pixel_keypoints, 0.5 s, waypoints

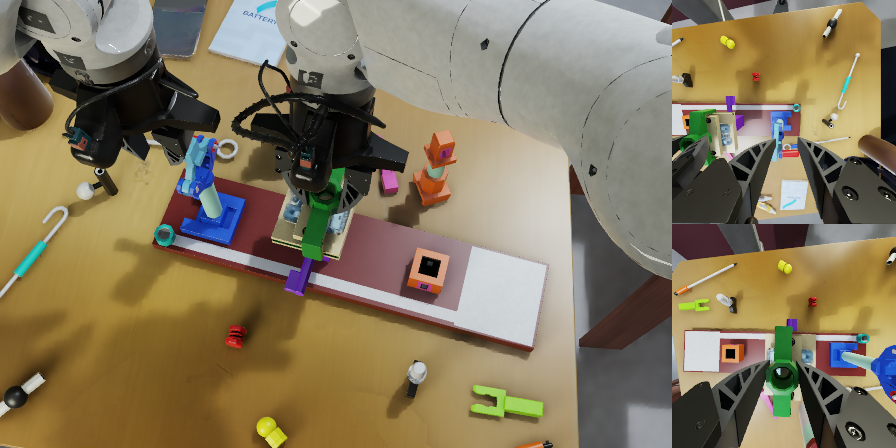R -11 -30 745, -7 61 79, -96 -26 12, 32. L -174 -70 698, 0 41 91, -96 -25 12, 37. Camera 834, 0 -41 -91

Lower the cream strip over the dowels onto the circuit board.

R488324502491456504473448499 L289282500298383500348401500
